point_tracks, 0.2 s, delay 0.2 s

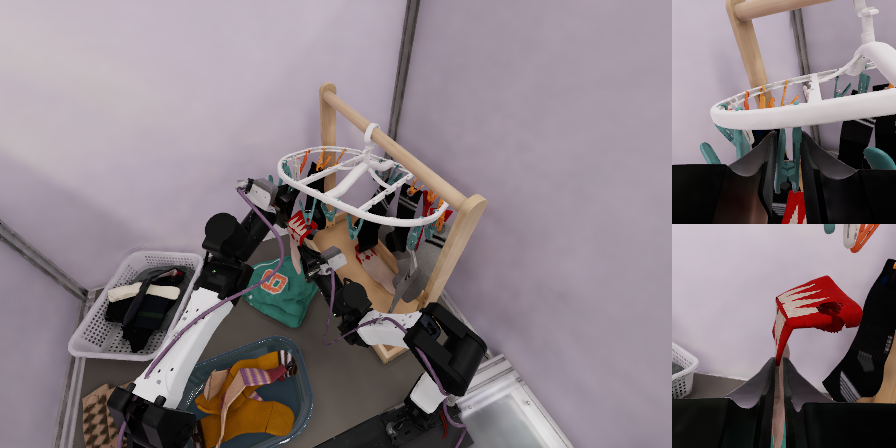R -88 65 781, -53 -83 19, 81 -43 41, 4. L -103 -81 681, 52 -80 29, 85 49 -19, 17. Camera 916, 0 -68 -73
0: (326.3, 287.5, 0.758)
1: (298.8, 250.4, 0.776)
2: (306.5, 246.2, 0.785)
10: (260.5, 230.9, 0.647)
11: (298.1, 192.9, 0.678)
12: (284.9, 185.3, 0.685)

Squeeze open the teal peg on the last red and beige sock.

0: (336.7, 296.5, 0.761)
1: (316.1, 256.9, 0.803)
2: (322.9, 254.4, 0.809)
10: (258.9, 230.5, 0.643)
11: (295.9, 191.9, 0.675)
12: (284.6, 185.5, 0.681)
